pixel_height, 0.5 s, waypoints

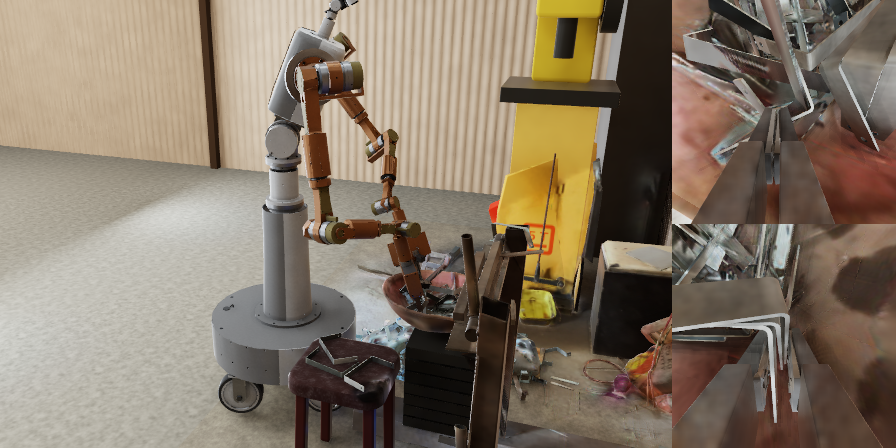R 273 945 1808, 29 96 -3, 3 -4 -100, 8. L 297 933 1997, 31 89 -34, -76 1 -65, 0. Base. Head 0 60. Camera 1456, 0 34 94, 100 0 0

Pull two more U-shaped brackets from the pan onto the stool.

R416287600499497506492 L419278522500500500500 B500500500 E500499
